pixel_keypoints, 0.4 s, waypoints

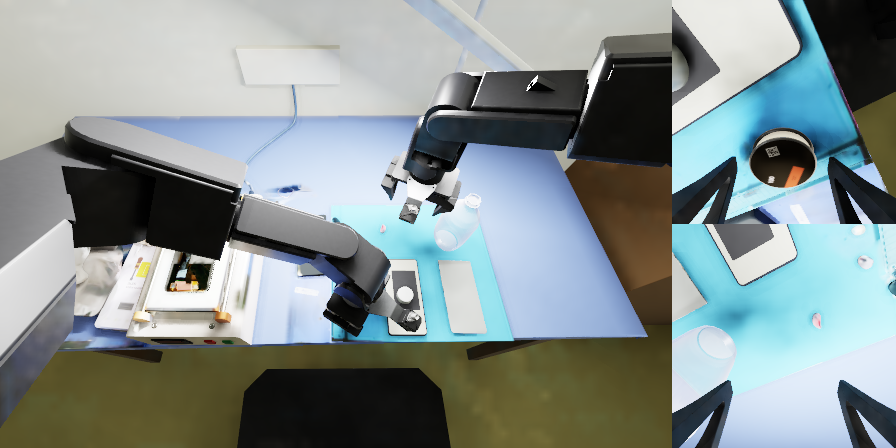R 152 -42 583, -1 50 86, -91 -37 21, 83. L 36 152 562, -1 49 87, -52 74 -42, 71. Base. Camera 587, 0 -50 -86

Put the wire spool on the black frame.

R594405500605483499551453501 L524591506506654502530589507
